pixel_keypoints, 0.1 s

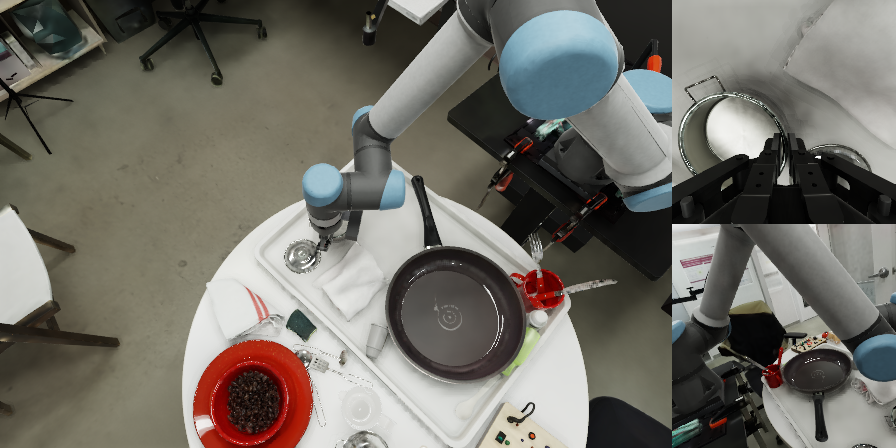R -18 29 1063, 3 37 93, -21 91 -35, 7. Camera 1017, -1 -44 -90

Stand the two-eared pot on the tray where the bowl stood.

R490491503494513502492524504
